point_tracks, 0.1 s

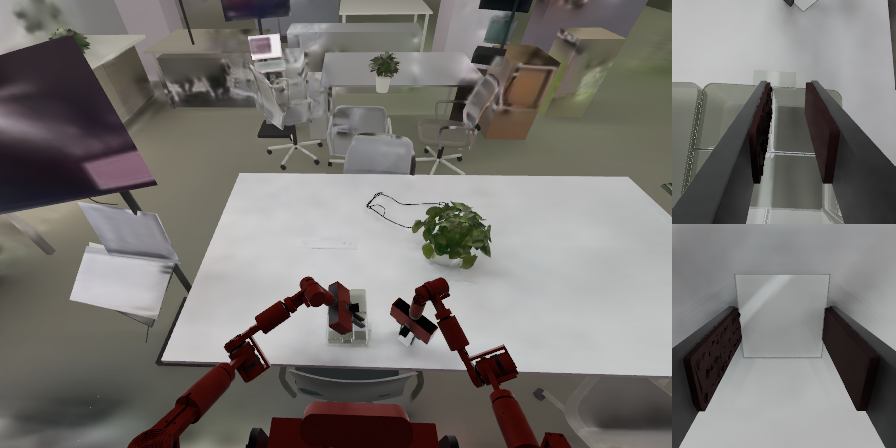R 273 435 1178, 1 71 71, -70 -50 50, 46. L 93 365 1135, 60 57 55, 2 68 -73, 19. Camera 1156, -1 -71 -71
0: (412.2, 322.0, 1.093)
1: (414.1, 342.8, 1.161)
2: (400.0, 331.1, 1.195)
10: (341.8, 308.8, 1.068)
11: (361.4, 327.2, 1.121)
12: (360.5, 317.7, 1.149)

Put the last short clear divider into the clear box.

0: (412.9, 321.0, 1.084)
1: (414.2, 341.6, 1.154)
2: (401.1, 330.8, 1.184)
10: (336.9, 309.5, 1.059)
11: (360.1, 327.0, 1.105)
12: (357.4, 317.4, 1.139)
